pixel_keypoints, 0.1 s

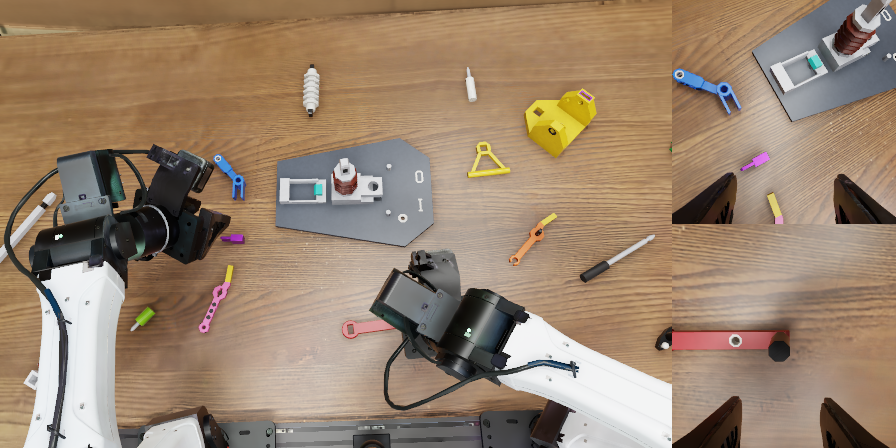R 133 138 790, 1 9 100, 99 -12 1, 40. L -177 -13 775, 45 -19 87, 85 40 -34, 50. Camera 900, -4 -33 -94

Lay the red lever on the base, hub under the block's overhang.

R611660504573654504618645503 L292535452374509470327489463
